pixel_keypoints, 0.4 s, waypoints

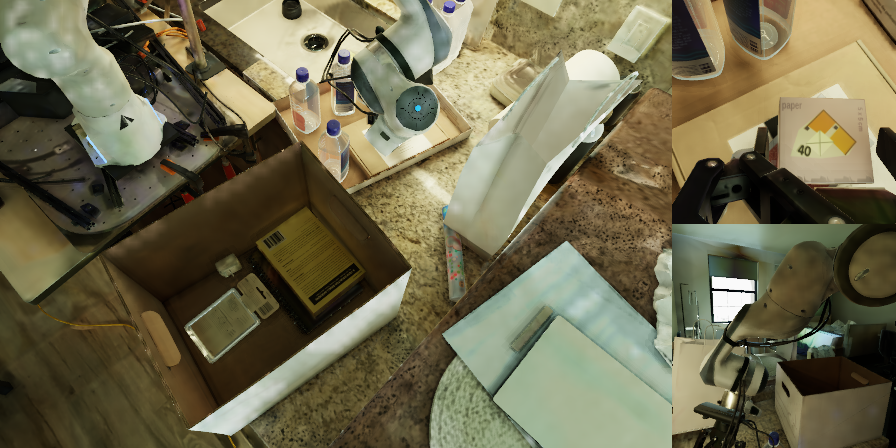R 142 -251 1025, 4 -20 98, 100 -3 -5, 80. Camera 883, -1 -46 -89

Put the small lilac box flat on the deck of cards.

R568323424537329433585327432
